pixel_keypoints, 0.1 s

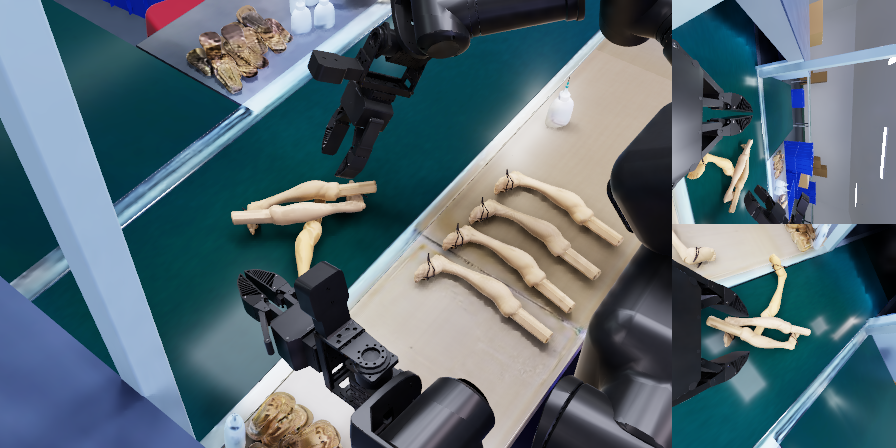R -1 -102 1289, -42 74 52, -32 -66 68, 62. L -111 77 986, -65 -41 64, 75 -50 44, 5. Camera 1025, -1 -64 -77

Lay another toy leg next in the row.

R526322500498431498490386504 L473658500422583499408596501
